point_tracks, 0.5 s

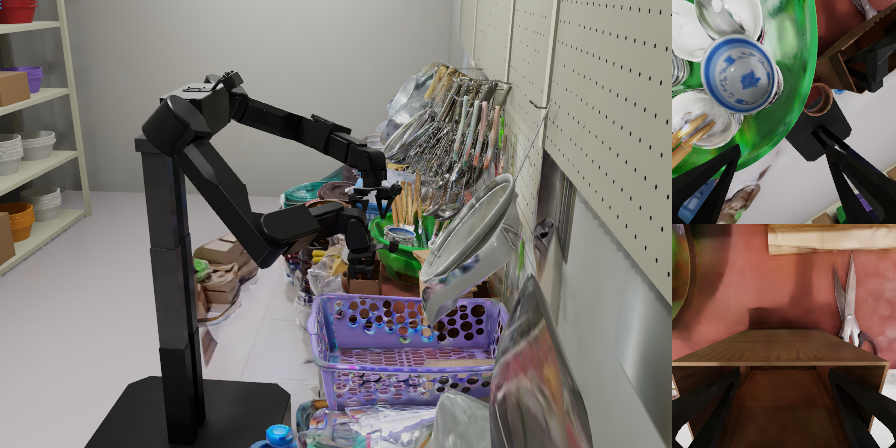R 84 152 1821, 19 93 32, -12 35 -93, 99. L 108 -21 1994, 1 99 15, -69 12 -72, 98. Camera 853, 0 -94 -34
0: (358.6, 239.3, 1.782)
1: (368.1, 270.6, 1.877)
2: (364.8, 289.1, 1.766)
10: (372.2, 177.0, 1.976)
11: (359.2, 219.2, 1.952)
12: (384.6, 214.9, 2.037)

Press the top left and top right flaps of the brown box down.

0: (358.8, 245.3, 1.785)
1: (368.3, 276.4, 1.879)
2: (364.4, 295.2, 1.767)
10: (372.2, 177.0, 1.976)
11: (358.9, 219.2, 1.951)
12: (384.8, 214.8, 2.037)
